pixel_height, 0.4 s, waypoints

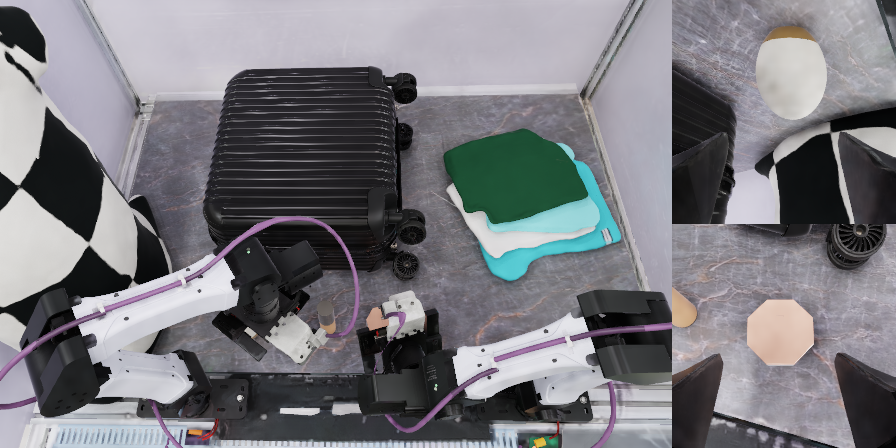R 64 891 279, -23 46 86, 97 0 26, 86. L -190 844 309, -12 99 7, -59 -1 -81, 82. Camera 969, -3 87 49, 100 4 0

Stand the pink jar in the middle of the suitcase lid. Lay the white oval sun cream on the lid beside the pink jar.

R381319024500499499500 L251324050500503500501
